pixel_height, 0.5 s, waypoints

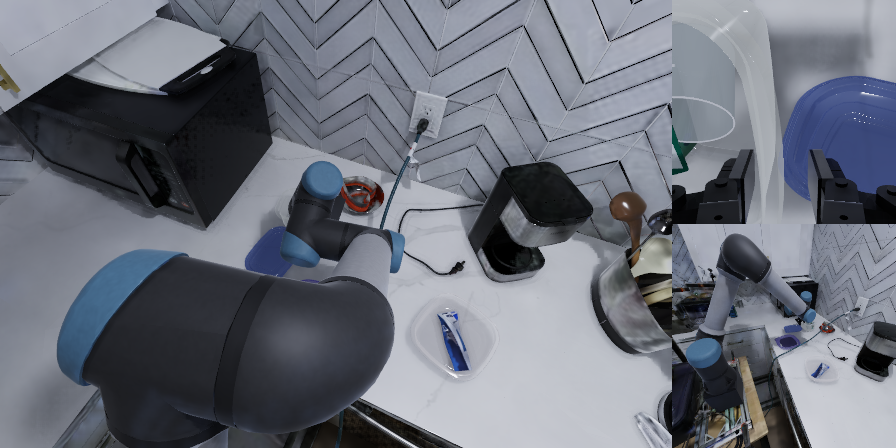R -106 763 556, -29 91 31, -30 22 -93, 29. Camera 827, 0 81 59, 100 0 0

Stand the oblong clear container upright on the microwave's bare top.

R294224060501499500472
